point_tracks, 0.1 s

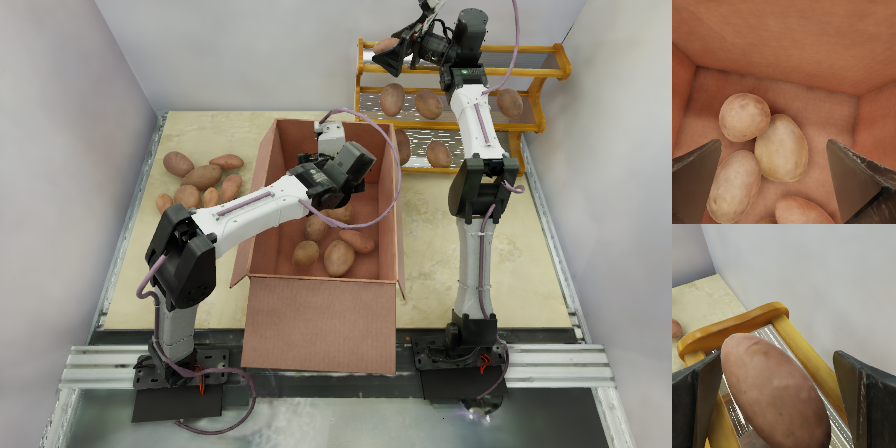R 121 -423 857, -85 -47 24, 53 -74 41, 88. L -9 -107 862, -7 -44 90, 99 -14 1, 84. Camera 859, 1 -48 -88
0: (433.2, 64.2, 0.828)
1: (376.0, 58.2, 0.834)
2: (397.5, 33.7, 0.879)
10: (335.6, 197.8, 0.755)
11: (353.9, 176.0, 0.863)
12: (310.6, 182.1, 0.862)

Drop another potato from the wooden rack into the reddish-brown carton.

0: (432.3, 64.3, 0.827)
1: (379.5, 53.1, 0.842)
2: (393.1, 37.8, 0.869)
10: (330.8, 194.0, 0.739)
11: (344.3, 175.4, 0.854)
12: (300.1, 180.4, 0.840)
